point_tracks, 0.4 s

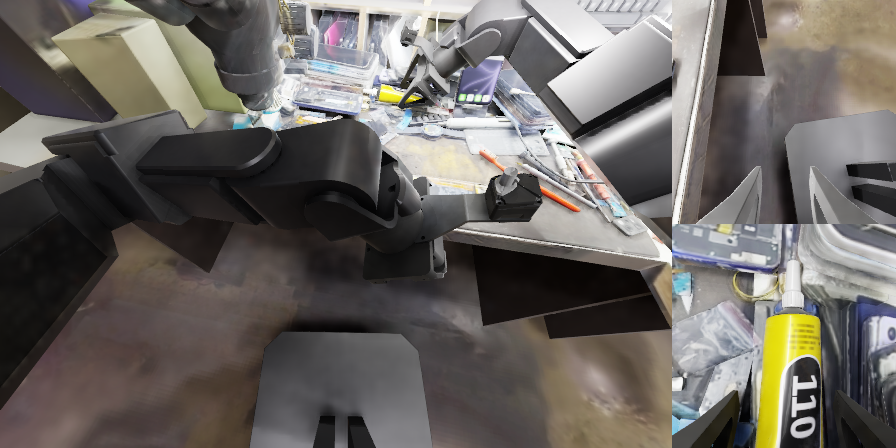R 157 -298 514, -54 16 83, 17 -94 29, 58. L 116 44 269, 66 47 59, -17 86 -49, 29. Base. Camera 324, 0 -51 -86
0: (455.9, 52.5, 0.414)
1: (402.9, 107.3, 0.502)
2: (405.8, 81.2, 0.525)
10: (377.5, 210.5, 0.198)
11: (433.7, 280.8, 0.257)
12: (431.9, 242.4, 0.281)
base: (0.000, 0.000, 0.000)

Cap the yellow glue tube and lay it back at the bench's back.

0: (455.9, 52.2, 0.414)
1: (403.6, 107.9, 0.502)
2: (406.6, 81.8, 0.526)
10: (377.9, 210.0, 0.198)
11: (433.9, 280.8, 0.257)
12: (432.1, 242.1, 0.281)
